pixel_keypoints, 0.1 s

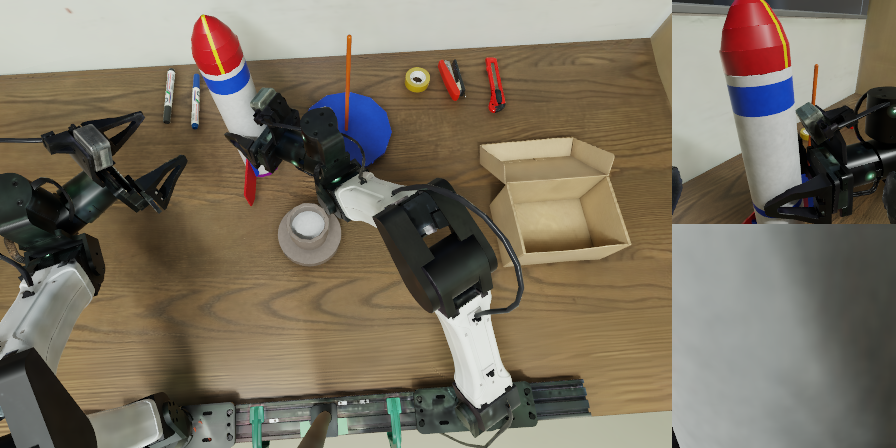R -164 -181 784, -86 -43 27, 50 -80 33, 68. L -254 -119 626, 71 -67 22, 71 67 -24, 93. Camera 835, 0 -34 -94

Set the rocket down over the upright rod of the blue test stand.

R466375470400348472414319454 L254459500349414499299338500
